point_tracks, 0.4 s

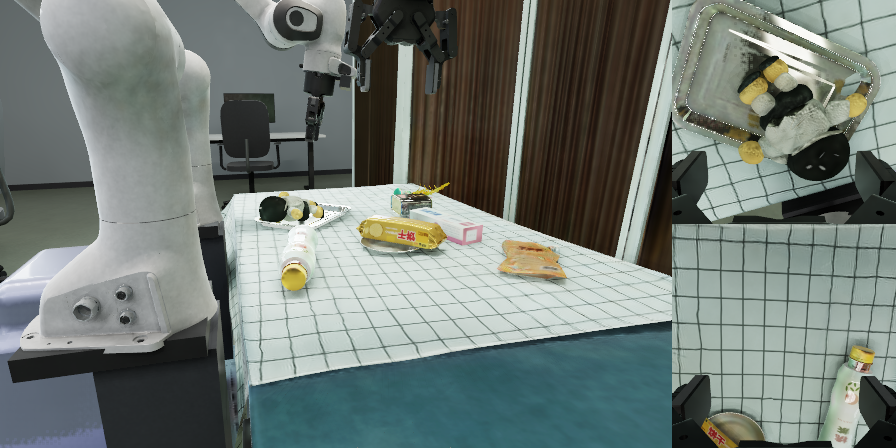R 83 -180 544, -2 97 25, -97 4 -23, 85. L -61 -215 1042, -15 96 24, -7 23 -97, 85. Camera 280, -1 -96 -26
0: (404.5, -13.5, 0.514)
1: (435.3, 89.1, 0.556)
2: (360.7, 86.2, 0.532)
10: (318.5, 89.4, 1.013)
11: (309.2, 139.3, 0.991)
12: (314.4, 138.1, 1.093)

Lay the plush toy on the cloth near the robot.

10: (318.0, 99.5, 1.022)
11: (313.3, 149.5, 0.997)
12: (308.5, 146.8, 1.098)
